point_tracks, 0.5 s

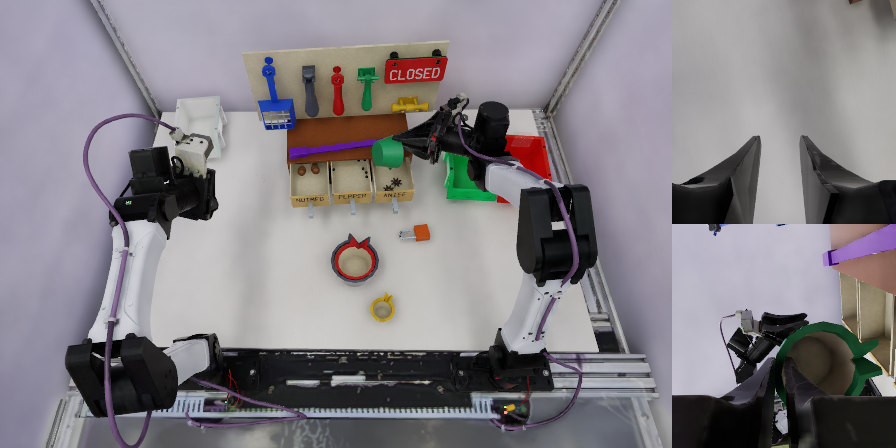R 137 -185 925, -91 -29 28, 4 62 79, 8. L -269 -46 901, 21 -26 94, 96 21 -15, 28. Camera 957, -3 -49 -87
0: (454.8, 151.8, 0.891)
1: (400.0, 133.0, 0.914)
2: (399.1, 143.2, 0.936)
10: (175.6, 215.4, 0.787)
11: (218.1, 204.2, 0.897)
12: (197.2, 199.6, 0.904)

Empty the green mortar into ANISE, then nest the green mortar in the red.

0: (449.3, 153.3, 0.842)
1: (389.4, 147.5, 0.881)
2: (391.7, 151.8, 0.899)
10: (175.5, 215.2, 0.787)
11: (218.0, 204.1, 0.897)
12: (197.0, 199.4, 0.904)
